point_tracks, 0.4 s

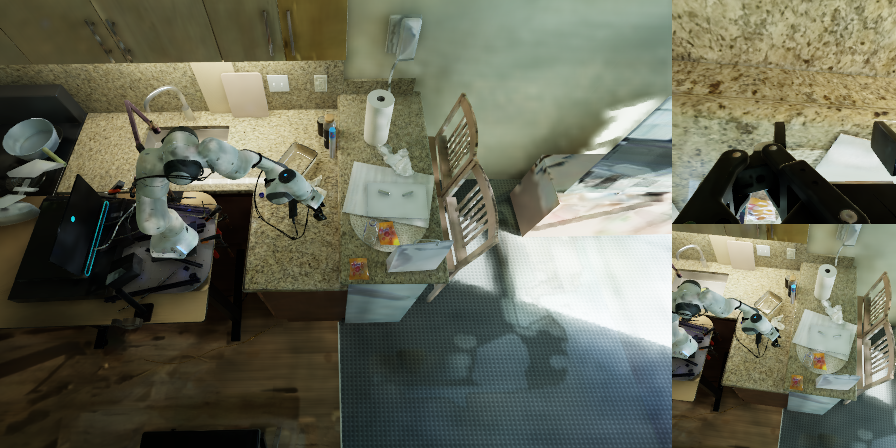R -57 -55 1644, 38 39 84, -11 -88 46, 66. Camera 1644, 0 -45 -89
0: (312.7, 201.0, 1.543)
1: (324.7, 220.3, 1.624)
2: (323.1, 204.4, 1.663)

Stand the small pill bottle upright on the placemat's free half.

0: (304.1, 198.7, 1.570)
1: (316.0, 217.8, 1.652)
2: (314.3, 202.2, 1.692)
